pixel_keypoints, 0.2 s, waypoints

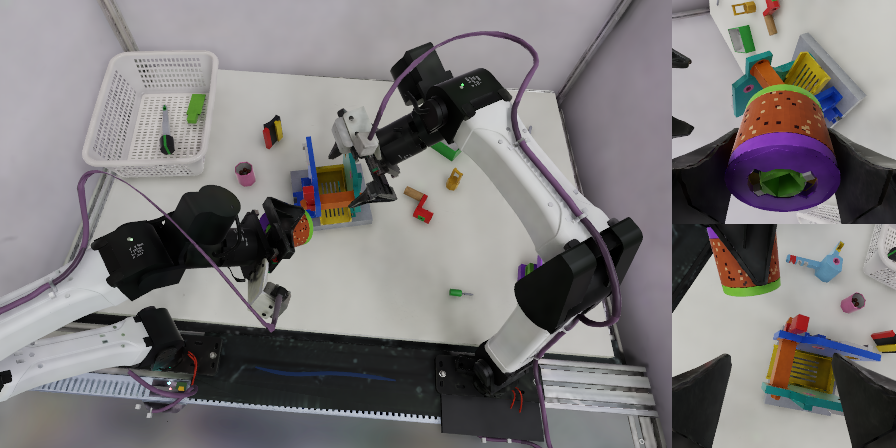R 13 -75 673, -84 40 37, -36 -92 18, 85. L -80 8 694, 74 1 67, -53 63 57, 68. Camera 829, 1 -46 -89

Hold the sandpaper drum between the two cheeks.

R555386519511494499475410489 L387514522443511509456491537
